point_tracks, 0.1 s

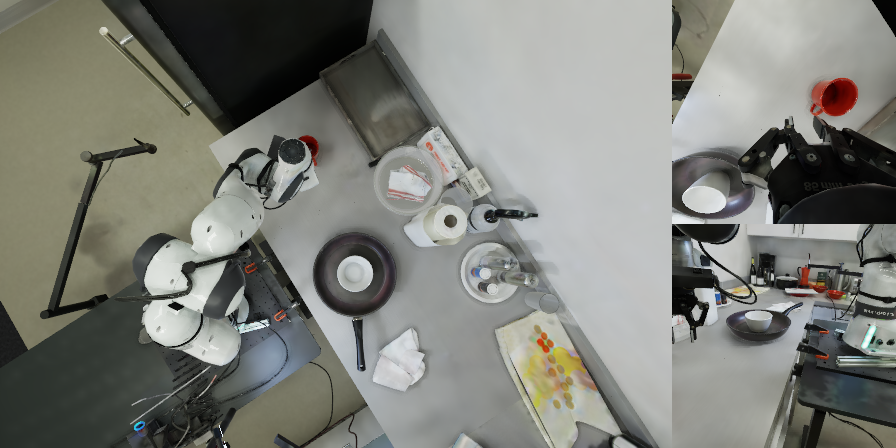R -116 -188 1297, -2 0 100, 34 -94 0, 40. Camera 1433, 1 -7 -100
0: (300.3, 165.2, 1.177)
1: (300.1, 178.5, 1.297)
2: (305.9, 162.6, 1.297)

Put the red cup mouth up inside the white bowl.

0: (299.1, 155.3, 1.188)
1: (299.0, 171.3, 1.306)
2: (305.7, 155.9, 1.310)
